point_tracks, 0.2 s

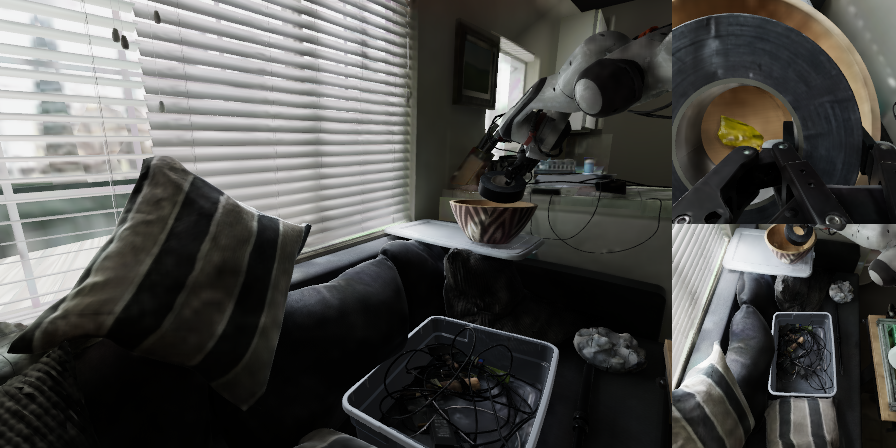R 666 -161 1231, -1 62 78, 90 -33 27, 43. Camera 392, -3 -98 -21
0: (527.9, 156.3, 1.137)
1: (506.5, 183.8, 1.222)
2: (519.3, 178.9, 1.240)

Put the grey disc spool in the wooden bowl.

0: (522.2, 154.2, 1.164)
1: (505.5, 179.7, 1.255)
2: (510.2, 178.1, 1.261)
